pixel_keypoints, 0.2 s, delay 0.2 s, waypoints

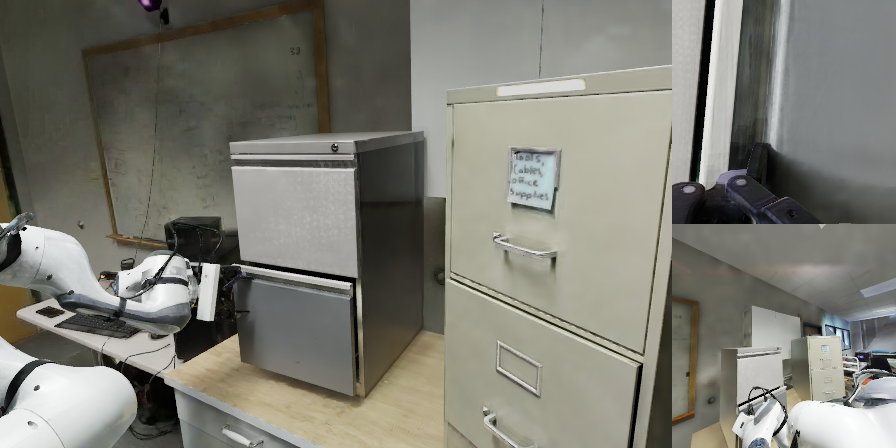R -234 194 1230, 76 15 64, -11 99 -9, 88. Camera 735, -5 -97 -23

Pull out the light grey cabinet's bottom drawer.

R363622471408600474401656472
